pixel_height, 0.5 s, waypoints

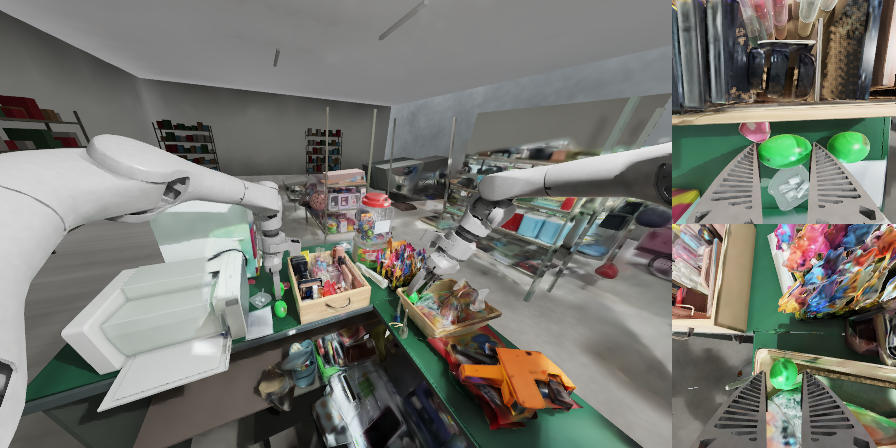R 291 463 491, -33 94 9, 88 27 40, 46. L -204 534 555, 0 100 0, 34 0 -94, 70. Base. Camera 566, 2 41 91, 100 -4 0

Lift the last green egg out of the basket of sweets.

R414293092500499500489 L278291023501500500516
